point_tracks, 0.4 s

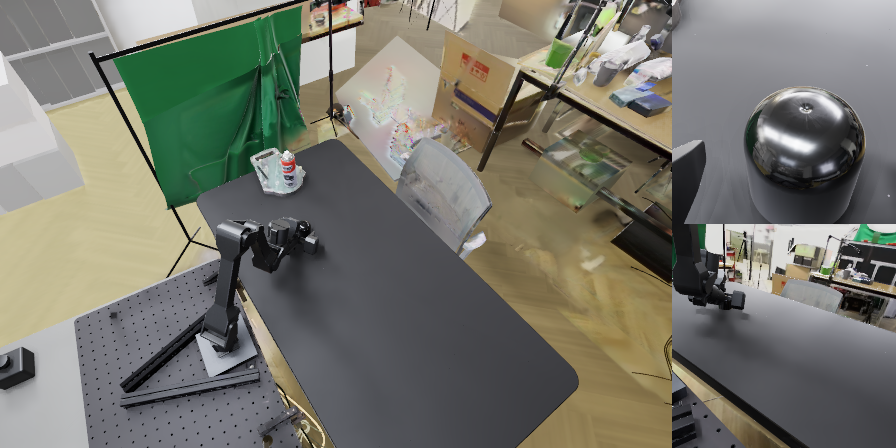R -123 20 1348, 38 -40 83, 91 34 -26, 84. Camera 1110, 0 -62 -79
0: (285.5, 244.3, 1.249)
1: (289.4, 224.7, 1.362)
2: (314.9, 234.5, 1.335)

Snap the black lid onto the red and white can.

0: (288.0, 241.3, 1.266)
1: (296.2, 223.9, 1.374)
2: (312.0, 229.9, 1.358)
